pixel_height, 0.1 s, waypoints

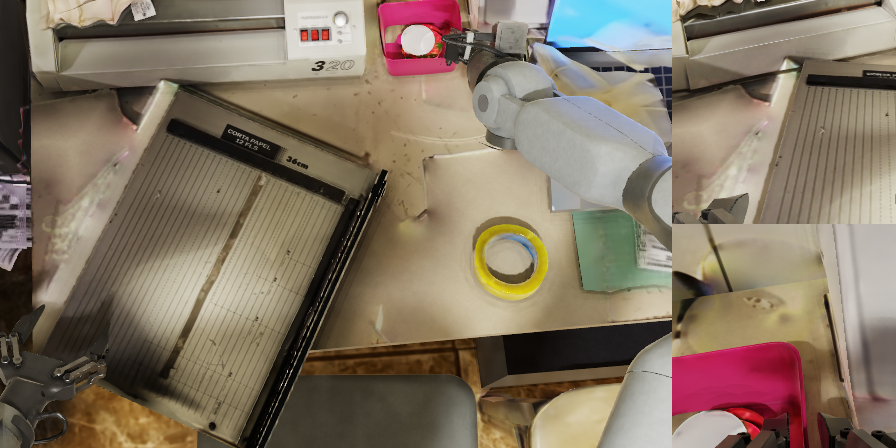R 190 1239 647, -13 71 69, 99 14 4, 20. L -331 1110 178, 21 58 79, 97 0 -26, 89. Camera 1287, 0 96 26, 100 0 0

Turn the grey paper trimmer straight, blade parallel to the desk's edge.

R459033055500500500499 L076320176501497496463
